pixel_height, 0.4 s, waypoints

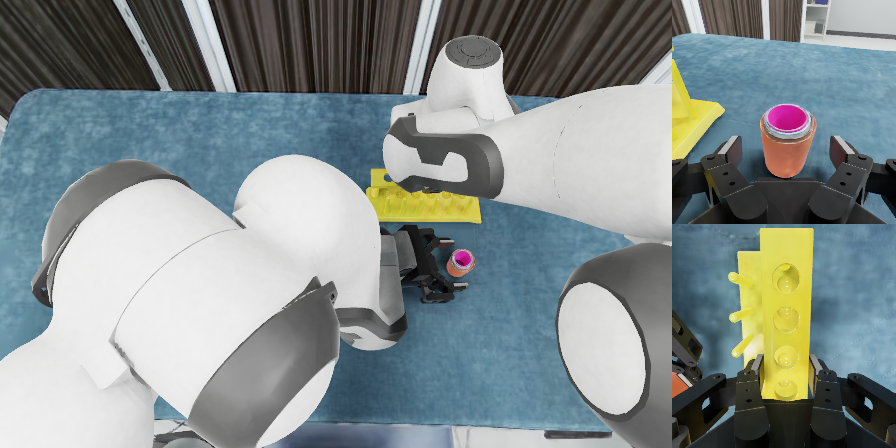R 168 766 419, 0 100 0, 1 0 100, 37. L 218 827 262, 88 44 17, 20 -2 -98, 78. Camera 859, -1 92 39, 100 1 0

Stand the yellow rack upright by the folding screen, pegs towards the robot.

R428177093500500500464 L455265030501500502501
